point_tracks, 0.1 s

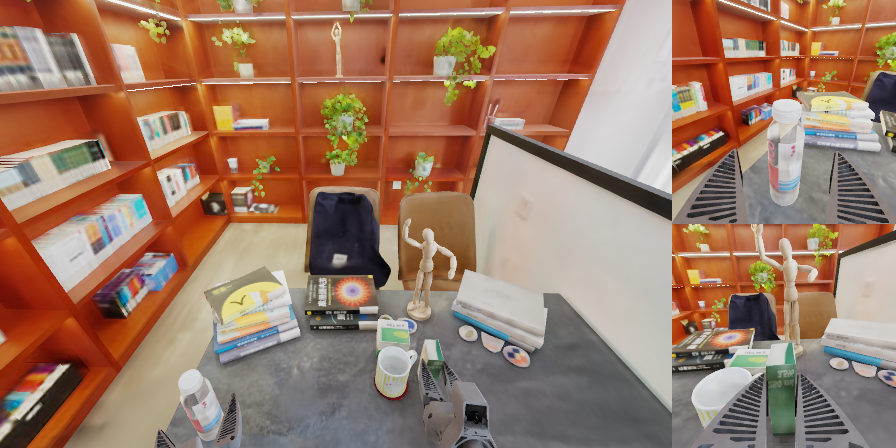R 224 328 621, 8 -19 98, 100 6 -7, 37. L -261 370 520, -47 -11 88, 87 -26 43, 119. Base. Camera 716, -1 -86 -50
0: (451.5, 412.8, 0.503)
1: (421.2, 366.1, 0.623)
2: (446.5, 368.6, 0.619)
10: (202.0, 474.7, 0.415)
11: (237.0, 397.5, 0.550)
12: (158.5, 438.6, 0.490)
base: (0.000, 0.000, 0.000)

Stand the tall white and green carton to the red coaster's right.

0: (451.4, 413.5, 0.502)
1: (423.1, 366.9, 0.621)
2: (443.8, 368.8, 0.618)
10: (202.0, 474.6, 0.415)
11: (237.0, 397.5, 0.550)
12: (158.5, 438.6, 0.490)
